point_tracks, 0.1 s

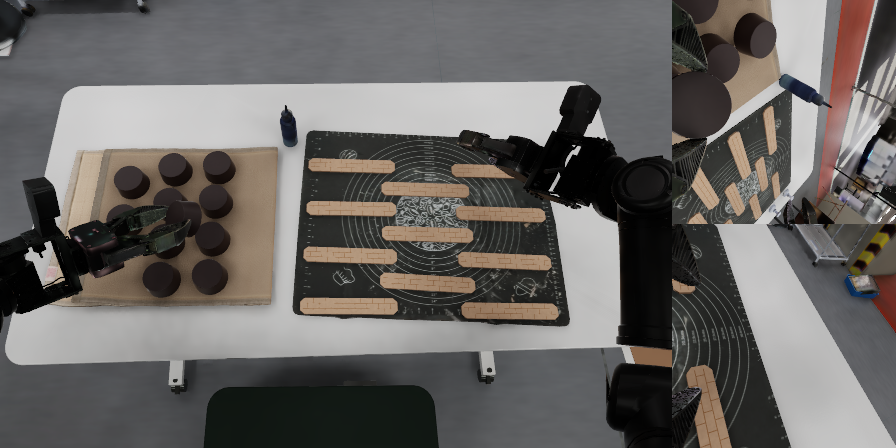R 257 -140 881, -38 -27 88, 82 34 46, 84. L -266 -12 793, 71 -35 61, 70 36 -61, 58. Camera 854, 2 -38 -93
0: (516.8, 159.8, 0.775)
1: (451.9, 138.7, 0.858)
2: (489.2, 161.3, 0.905)
10: (110.0, 243.5, 0.719)
11: (192.3, 225.4, 0.769)
12: (169.6, 209.5, 0.817)

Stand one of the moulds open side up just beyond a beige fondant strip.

0: (504.6, 160.6, 0.772)
1: (438.6, 138.9, 0.849)
2: (473.4, 163.8, 0.902)
10: (116.2, 243.3, 0.724)
11: (195.8, 222.0, 0.771)
12: (177.1, 209.0, 0.815)
